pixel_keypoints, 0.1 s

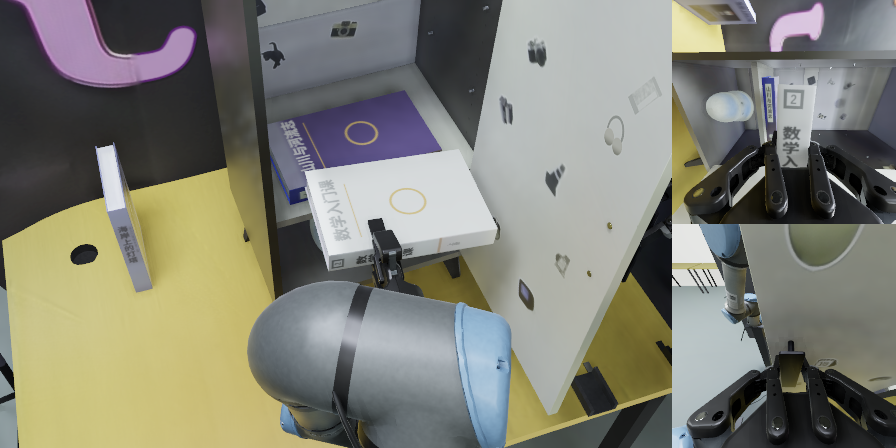R 370 4 966, -77 58 26, -34 -73 59, 33. L 58 16 1143, -20 -74 64, -1 -66 -76, 37. Camera 1307, 0 -63 -77

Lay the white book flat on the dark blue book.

R874417500803513510794495490 L556602510535499520535512496
